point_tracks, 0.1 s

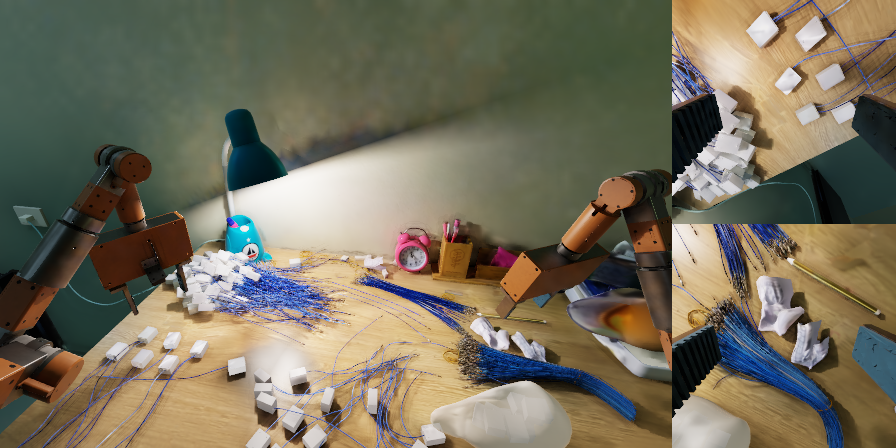R 379 165 651, -9 73 68, 95 -15 29, 88. L -363 147 658, 0 88 47, -72 33 -61, 87. Base. Camera 574, 0 -88 -47
0: (554.8, 267.5, 0.569)
1: (501.1, 311.3, 0.635)
2: (542.4, 299.3, 0.666)
10: (142.4, 246.0, 0.601)
11: (130.5, 308.3, 0.625)
12: (185.7, 283.8, 0.691)
base: (0.000, 0.000, 0.000)

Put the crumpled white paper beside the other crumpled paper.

done
